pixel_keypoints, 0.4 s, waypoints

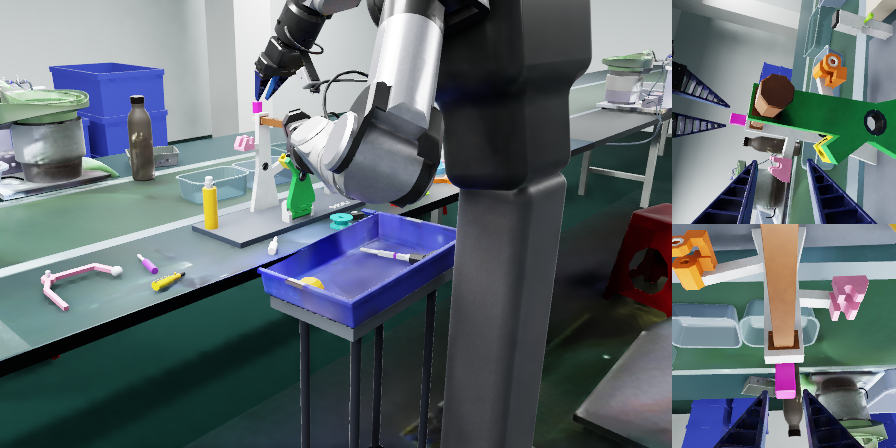R -163 -285 1411, -40 70 59, -66 23 -72, 28. L -90 -177 1305, -21 -23 95, 27 92 28, 39. Camera 473, 1 -94 -33

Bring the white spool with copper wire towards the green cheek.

R446243500437310502419313498 L467394468458423469437386469
